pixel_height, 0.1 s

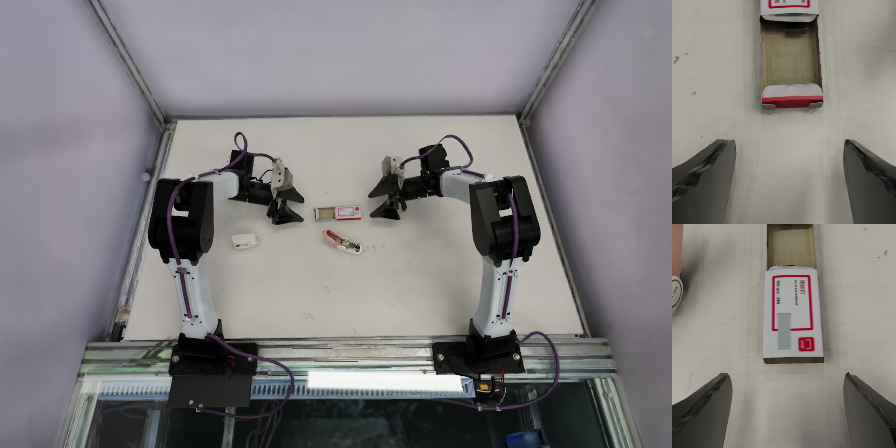R 87 890 551, -95 30 -2, -2 2 100, 59. L -111 908 549, 94 35 1, 2 -1 -100, 56. Camera 946, -1 88 48, 100 1 0

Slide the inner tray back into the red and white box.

R372204054500501500505 L300209036499500498467
